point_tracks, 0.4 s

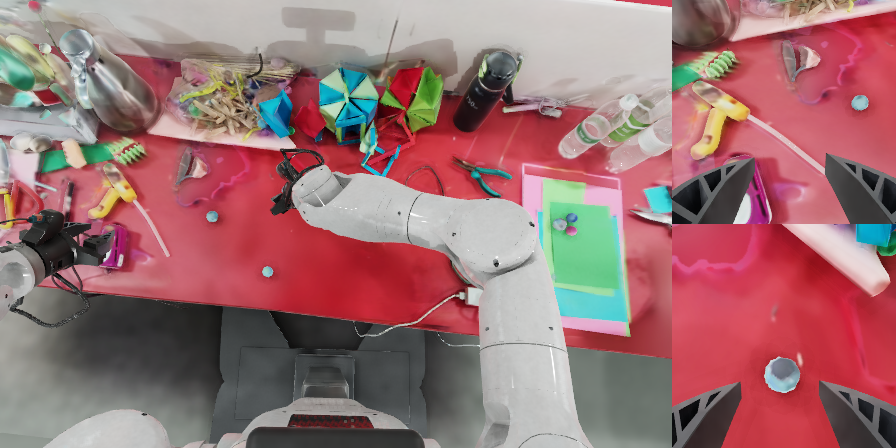R -107 -77 966, -35 -14 93, 76 -62 20, 51. L -466 15 786, 15 -31 94, 95 30 -5, 58. Camera 967, 3 -27 -96
0: (305.4, 195.8, 0.855)
1: (279.7, 201.1, 0.959)
2: (302.7, 183.4, 0.973)
10: (47.6, 255.0, 0.673)
11: (116.4, 237.7, 0.784)
12: (79.7, 225.6, 0.788)

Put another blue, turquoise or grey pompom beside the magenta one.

0: (300.4, 193.7, 0.894)
1: (276.3, 198.9, 0.998)
2: (298.6, 181.9, 1.012)
10: (47.7, 255.0, 0.673)
11: (116.5, 237.7, 0.784)
12: (79.6, 225.6, 0.788)
